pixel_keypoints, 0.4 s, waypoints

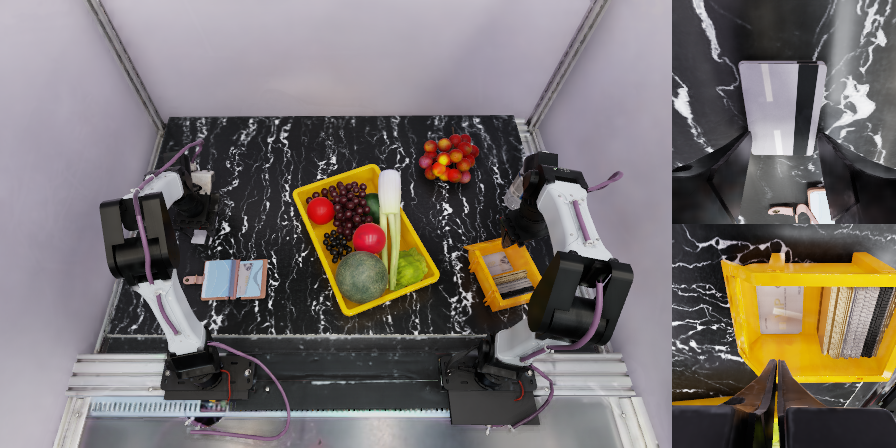R 397 45 942, 25 44 87, 24 84 -49, 0. L -355 20 1089, 2 31 95, 100 6 -4, 54. Camera 963, -1 -50 -86

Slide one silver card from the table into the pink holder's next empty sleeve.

R679494500 L350486492378510493353508493
